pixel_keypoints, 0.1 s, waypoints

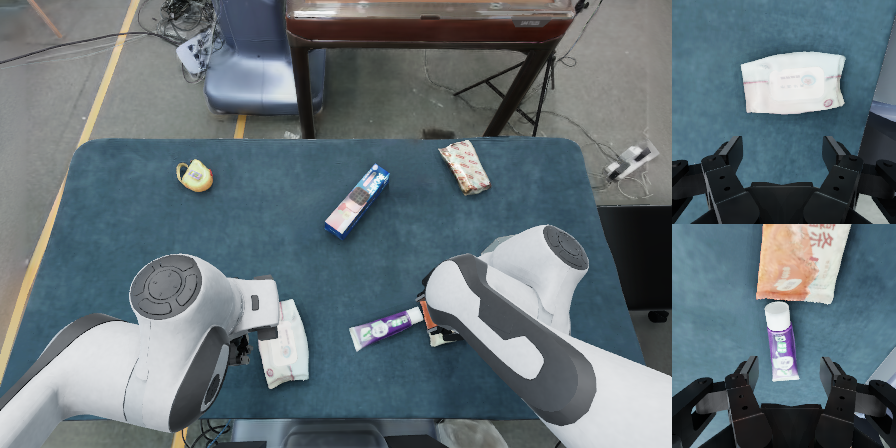R 186 180 739, -33 46 82, 26 88 -39, 55. L -166 186 669, 1 38 92, 15 91 -38, 70. Camera 874, 0 -39 -92

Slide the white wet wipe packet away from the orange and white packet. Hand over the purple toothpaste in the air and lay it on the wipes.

R623604558578604545593660546 L411639539428693532424616533
